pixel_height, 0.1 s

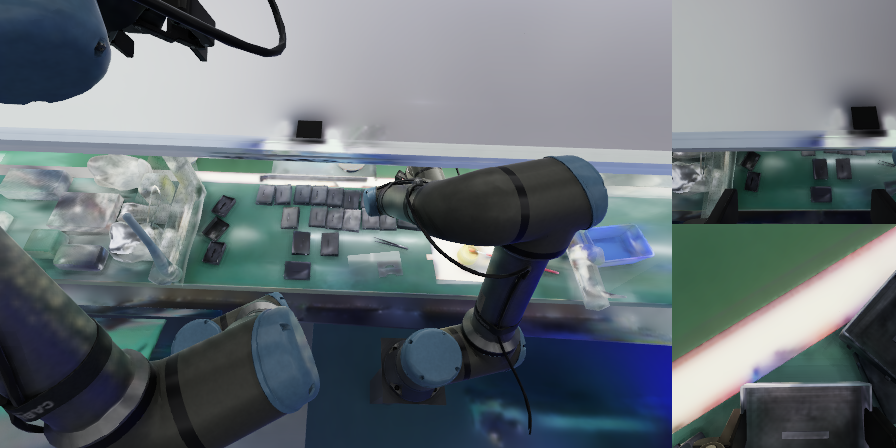R 275 995 680, 15 96 22, 83 0 -55, 77. L -208 282 406, 1 87 50, 100 2 -5, 88. Camera 1023, 1 87 49, 100 -1 0

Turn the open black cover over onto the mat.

R415192043500500500492
